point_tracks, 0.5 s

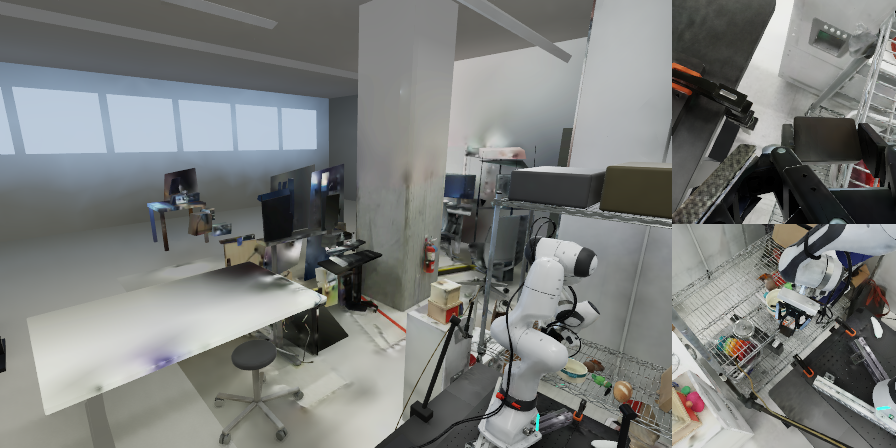R 932 598 1604, -45 72 54, 46 -33 82, 47. Camera 1085, 0 -97 -24
0: (552.6, 336.6, 1.539)
1: (532.8, 354.8, 1.576)
2: (532.5, 345.7, 1.631)

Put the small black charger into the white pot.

0: (577.7, 332.1, 1.595)
1: (566.0, 353.8, 1.620)
2: (563.7, 350.4, 1.645)
